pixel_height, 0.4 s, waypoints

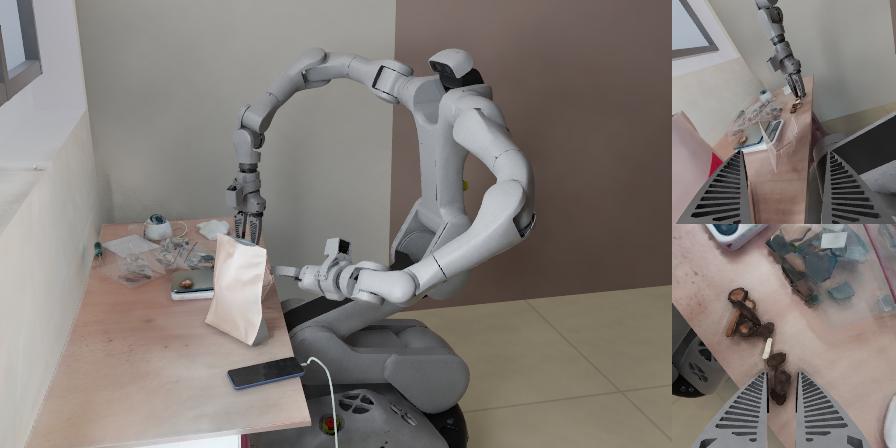R -275 816 2031, -4 100 -7, -89 0 45, 38. L -106 715 1580, -54 32 78, 81 46 37, 103. Base. Camera 834, 0 34 94, 100 0 0

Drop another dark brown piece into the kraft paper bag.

R247247018500500501494 L293277119500500500501
